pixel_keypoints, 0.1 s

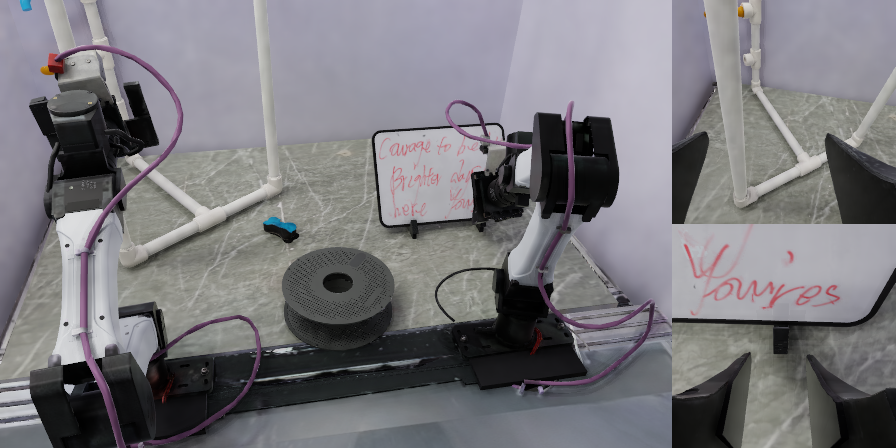R 318 -17 1188, -13 11 99, 98 -12 14, 44. L -356 -158 870, -26 -64 72, 96 -22 15, 96. Camera 752, 0 -80 -60

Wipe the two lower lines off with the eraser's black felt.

R665471472622492471656484476 L270414500
